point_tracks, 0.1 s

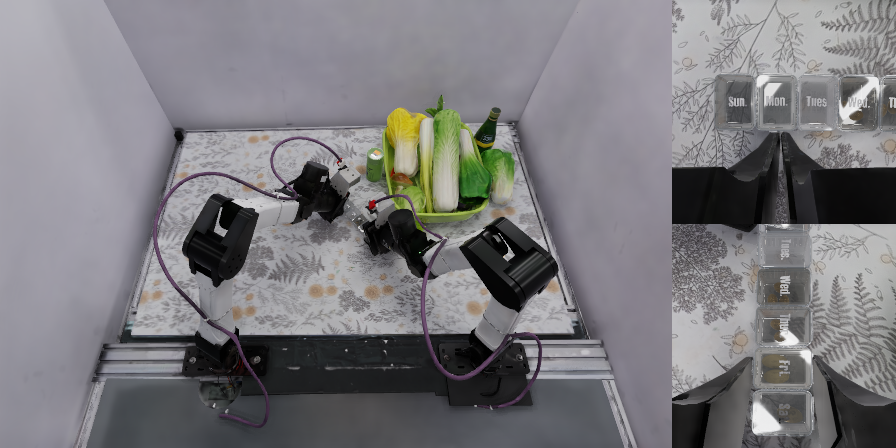R 101 27 1055, -50 -33 80, 81 -52 28, 40. L 15 -40 1090, 62 -5 78, 61 66 -44, 4. Camera 943, -3 -52 -85
0: (399.6, 250.6, 0.959)
1: (363.8, 239.6, 1.047)
2: (380.7, 228.1, 1.064)
10: (313.2, 211.3, 0.996)
11: (343.7, 212.9, 1.085)
12: (338.5, 207.4, 1.095)

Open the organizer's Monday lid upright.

0: (399.7, 250.5, 0.959)
1: (366.7, 238.5, 1.050)
2: (377.9, 230.7, 1.062)
10: (313.4, 210.8, 0.996)
11: (344.1, 211.7, 1.084)
12: (339.1, 206.3, 1.094)
